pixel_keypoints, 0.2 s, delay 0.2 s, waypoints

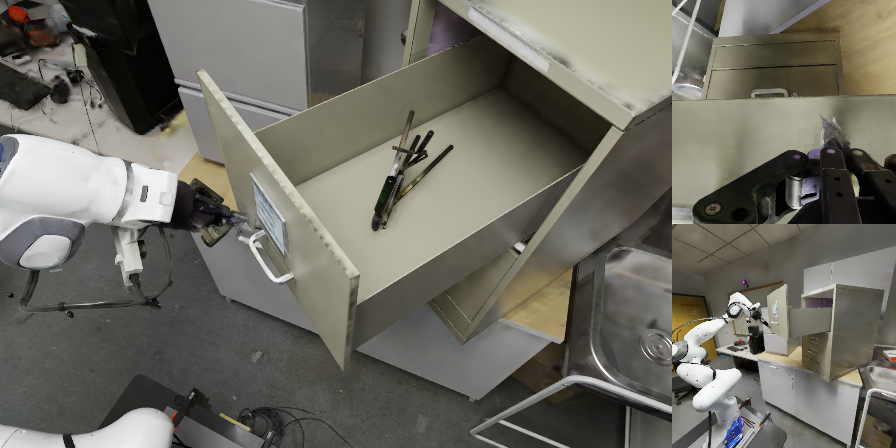R -163 -7 740, 61 17 77, -44 -74 51, 0. Camera 1104, 1 -56 -83

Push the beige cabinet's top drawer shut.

R403426545456460544450446546
